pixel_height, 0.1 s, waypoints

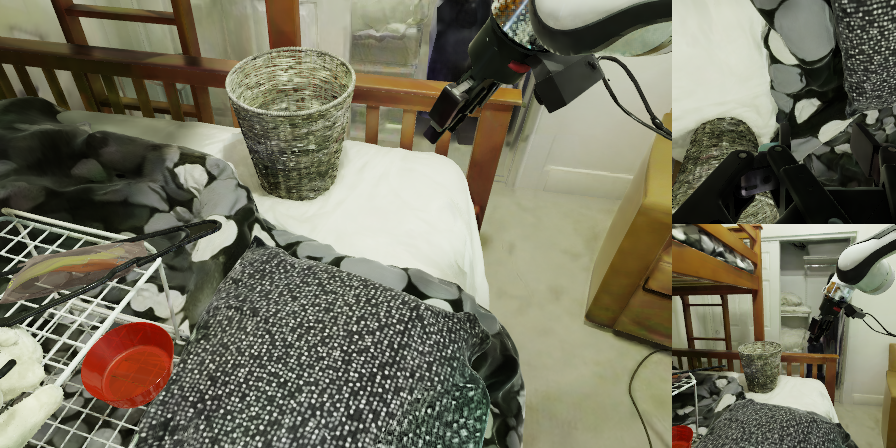R 148 399 602, -38 91 15, -65 -15 -74, 49. Camera 798, 0 70 72, 100 0 0

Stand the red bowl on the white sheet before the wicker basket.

R379167379513473506501
